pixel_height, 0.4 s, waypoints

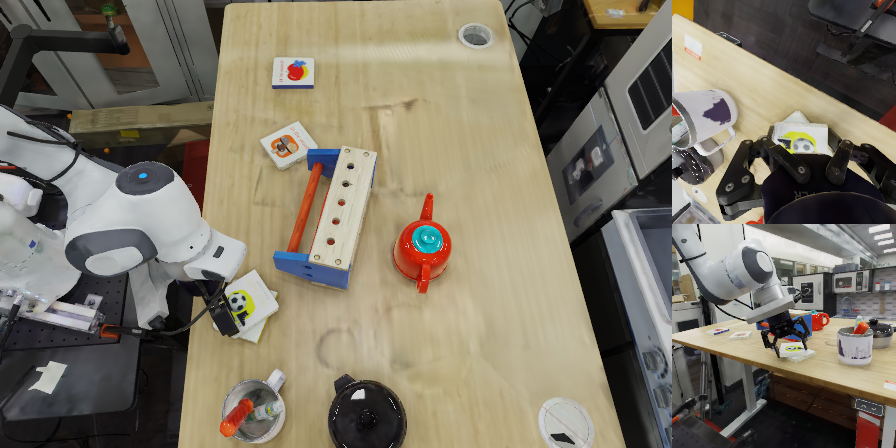R -196 830 227, 13 95 -27, -44 30 85, 89. Camera 848, 1 89 45, 100 -1 0

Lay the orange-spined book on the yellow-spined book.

R223308037500500500500
